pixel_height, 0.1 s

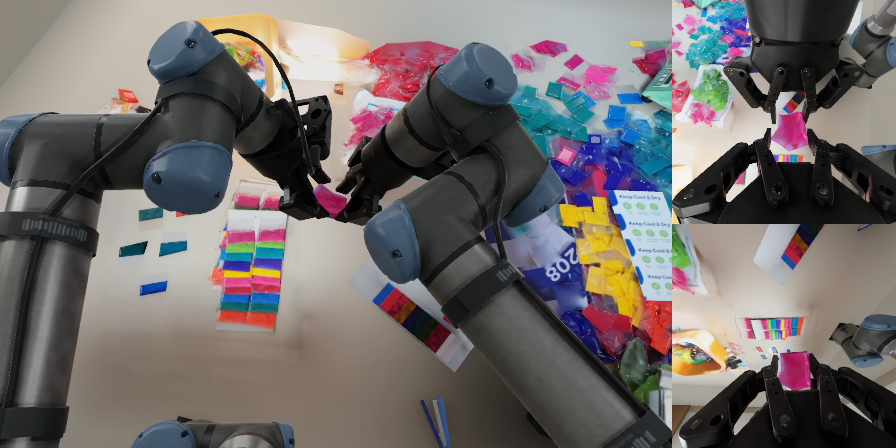R 12 609 366, -47 88 1, -2 0 -100, 48. L -22 593 368, 45 89 -2, -3 0 -100, 57. Camera 996, 0 88 47, 100 0 0

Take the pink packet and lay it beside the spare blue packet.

R343203387500500500515 L322197403500500500460
